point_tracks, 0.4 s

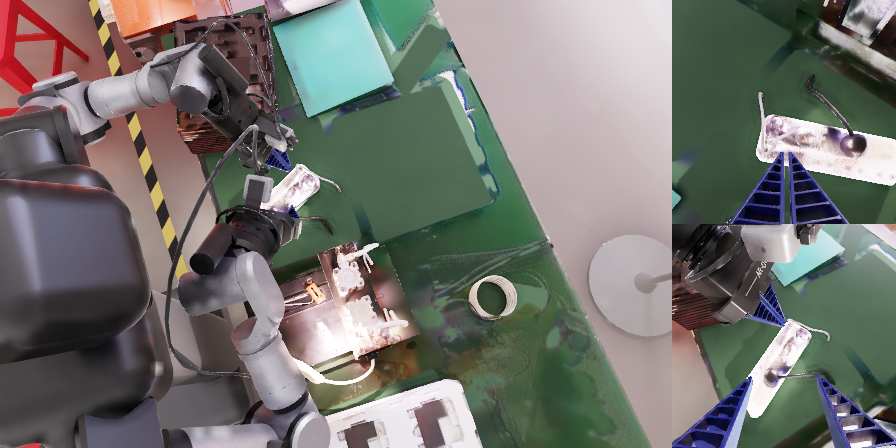R -119 -37 978, 12 -49 86, 99 16 -5, 65. L -104 -122 1092, 55 52 66, -52 82 -21, 7. Camera 1122, 0 -27 -96
0: (258.3, 237.0, 0.875)
1: (252.8, 201.5, 0.980)
2: (295.7, 208.6, 0.976)
10: (251.2, 132.0, 1.013)
11: (284.4, 172.4, 1.089)
12: (291.2, 162.5, 1.095)

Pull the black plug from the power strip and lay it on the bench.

0: (254.0, 243.0, 0.923)
1: (248.9, 208.8, 1.028)
2: (289.6, 215.4, 1.025)
10: (250.3, 133.4, 1.020)
11: (282.0, 173.6, 1.098)
12: (287.4, 166.5, 1.103)
